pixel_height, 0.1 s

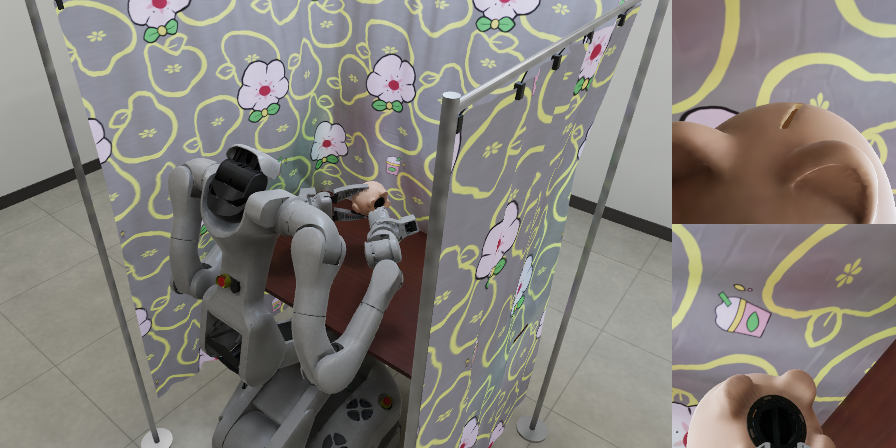R 144 960 1463, 7 28 96, 27 92 -29, 7. L 93 993 1582, 98 -2 21, -1 -100 -5, 102. Camera 1236, 0 56 83, 100 0 0

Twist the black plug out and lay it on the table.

R381209284504499509501 L364199253488497502460
